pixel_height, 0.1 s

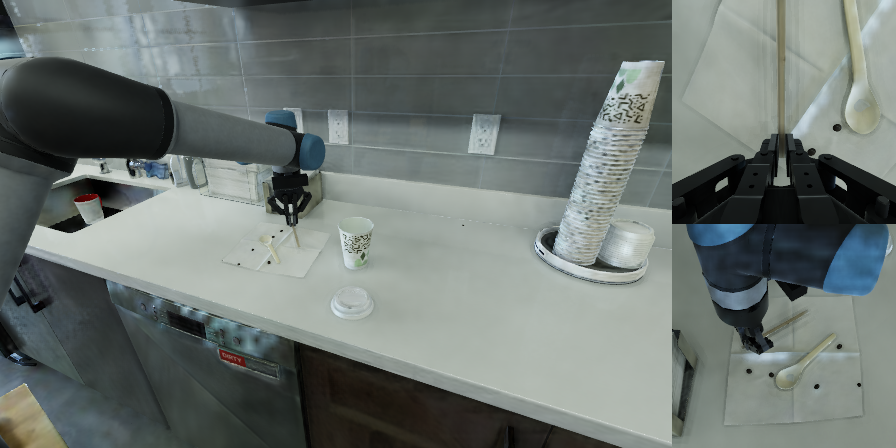R -143 439 860, 0 100 1, -97 0 -25, 7. Camera 488, -2 47 88, 100 3 0

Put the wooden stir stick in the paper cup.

R290203101522508499494
